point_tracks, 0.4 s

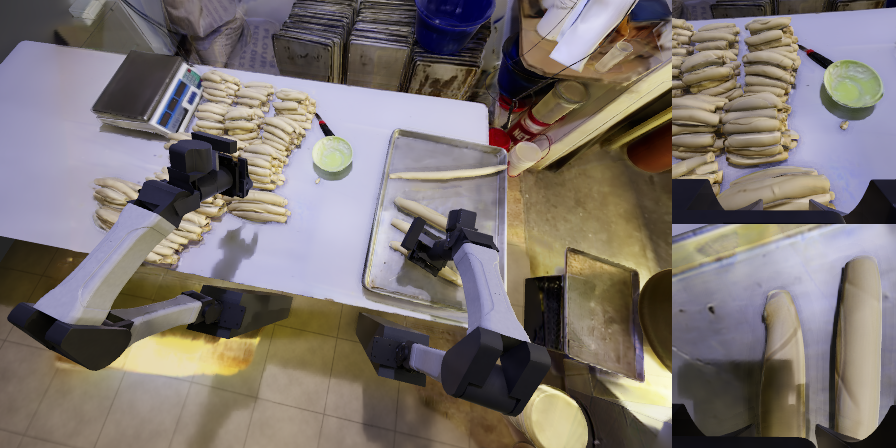R 293 114 734, -20 18 96, 50 -83 26, 57. L -264 -116 660, 22 -45 87, 96 28 -10, 44. Camera 794, -1 -31 -95
0: (455.2, 258.9, 0.618)
1: (423.9, 270.8, 0.724)
2: (433.6, 249.8, 0.743)
10: (214.8, 198.3, 0.556)
11: (253.4, 186.2, 0.657)
12: (232.9, 180.4, 0.663)

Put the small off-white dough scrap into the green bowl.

0: (469.9, 263.4, 0.552)
1: (431.6, 267.3, 0.666)
2: (445.5, 244.7, 0.674)
10: (245.4, 193.5, 0.598)
11: (278.6, 182.0, 0.695)
12: (259.3, 175.7, 0.703)
